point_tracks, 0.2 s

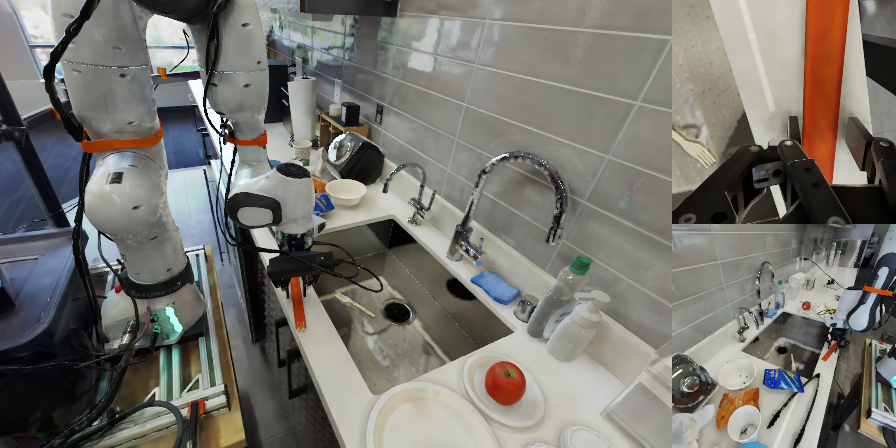R -103 176 847, -4 83 56, -98 7 -18, 39. Camera 810, 5 -83 -56
0: (295.0, 256.2, 0.780)
1: (307.6, 291.1, 0.852)
2: (284.5, 293.5, 0.842)

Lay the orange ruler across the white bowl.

0: (296.3, 258.5, 0.780)
1: (308.8, 293.2, 0.852)
2: (285.2, 295.7, 0.841)
